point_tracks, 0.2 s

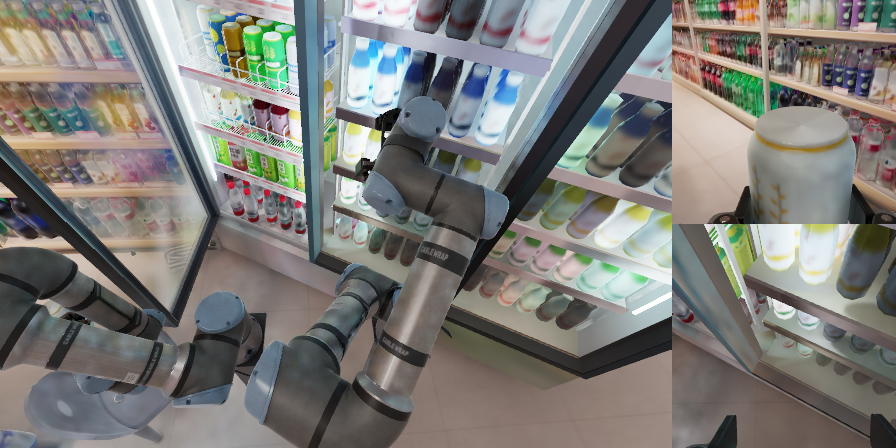R 119 -121 819, -8 17 98, 100 -1 9, 88. L -800 274 923, -76 -30 58, 62 -60 51, 64. Camera 1666, 3 -62 -78
0: (393.5, 160.5, 0.701)
1: (361.0, 177.4, 0.815)
2: (401.6, 177.5, 0.824)
10: (75.7, 337.6, 0.854)
11: (78.9, 306.5, 0.944)
12: (48.5, 328.1, 0.901)

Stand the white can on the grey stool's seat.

10: (91.2, 348.7, 0.941)
11: (81.6, 327.3, 1.014)
12: (68.1, 339.3, 0.990)
